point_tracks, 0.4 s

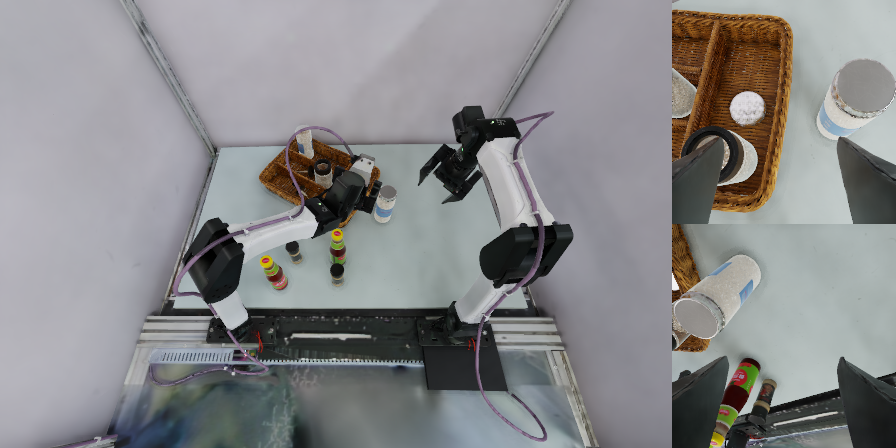R 281 -96 764, -2 24 97, 74 65 -14, 78. L 69 -102 817, 38 -53 76, 90 39 -19, 82. Camera 848, -2 -50 -87
0: (453.2, 172.4, 0.648)
1: (420.8, 179.4, 0.771)
2: (448.1, 201.2, 0.757)
10: (344.5, 209.6, 0.726)
11: (374.1, 196.7, 0.807)
12: (343.5, 184.5, 0.826)

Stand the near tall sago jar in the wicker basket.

0: (460.0, 178.3, 0.643)
1: (426.5, 184.5, 0.768)
2: (455.1, 208.4, 0.750)
10: (384.4, 243.5, 0.762)
11: (402.1, 209.5, 0.817)
12: (368.5, 207.7, 0.829)
